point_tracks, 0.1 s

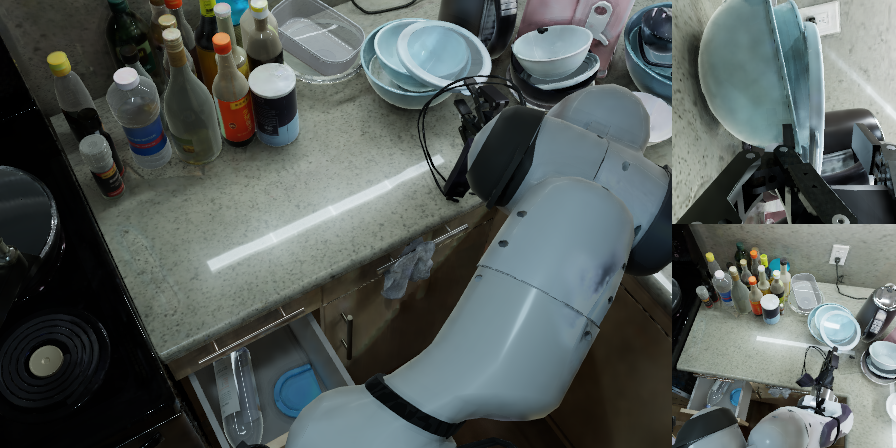R 239 -240 1258, -35 -79 49, 19 -58 -79, 49. Camera 1030, 0 -55 -83
0: (496.1, 141.5, 1.199)
1: (459.4, 107.2, 1.285)
2: (472.1, 79.9, 1.231)

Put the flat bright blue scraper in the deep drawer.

0: (490.9, 135.9, 1.205)
1: (458.1, 101.8, 1.294)
2: (470.3, 74.7, 1.240)
